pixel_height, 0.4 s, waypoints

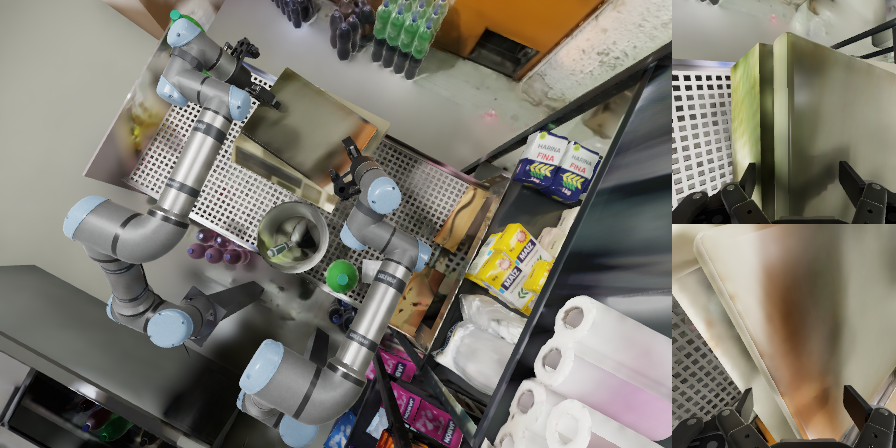R 45 1044 298, -21 81 55, -44 -58 68, 88. L -206 1049 460, 56 80 -22, 66 -59 -47, 82. Camera 1333, -1 100 8, 100 1 0

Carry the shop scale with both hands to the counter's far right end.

R354154291501499501500 L276105288500501499499
